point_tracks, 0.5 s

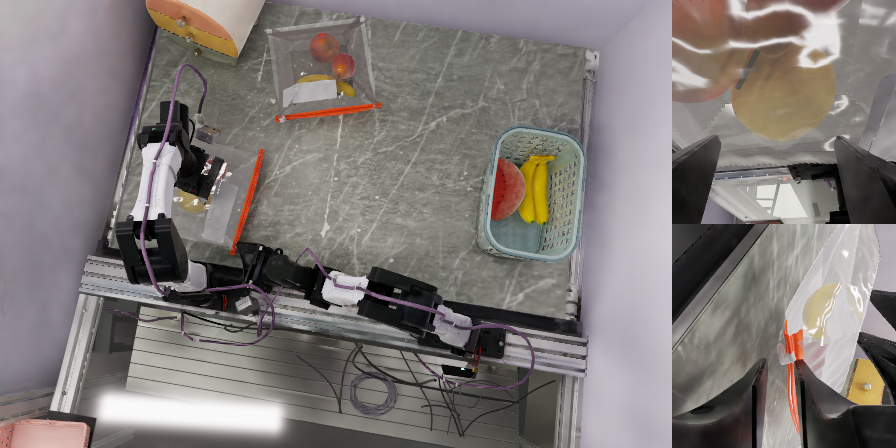R -219 60 1341, -87 -16 46, -39 -35 -85, 21. L -342 -75 1322, -1 23 97, 94 34 -7, 83. Camera 1371, 0 -20 -98
0: (285.3, 259.0, 1.286)
1: (247.2, 252.3, 1.359)
2: (238.0, 246.8, 1.324)
10: (174.6, 175.7, 1.205)
11: (208.7, 199.3, 1.318)
12: (167.9, 184.2, 1.325)

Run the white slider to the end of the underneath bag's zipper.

0: (286.3, 258.8, 1.285)
1: (248.3, 251.1, 1.358)
2: (239.3, 246.0, 1.324)
10: (176.0, 174.3, 1.216)
11: (212.4, 193.2, 1.331)
12: (170.9, 180.3, 1.338)
